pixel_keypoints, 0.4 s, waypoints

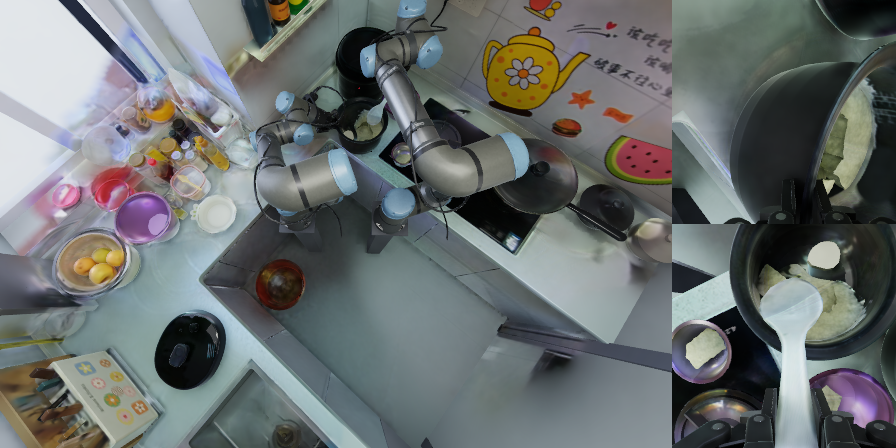R 222 -517 1056, 1 29 96, -41 -87 27, 26. L 7 -438 1220, 63 -2 78, 70 -42 -58, 14. Camera 1207, -3 -26 -97

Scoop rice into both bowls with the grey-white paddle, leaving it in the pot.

R550274573544315565540311558 L484343500503353503500357497
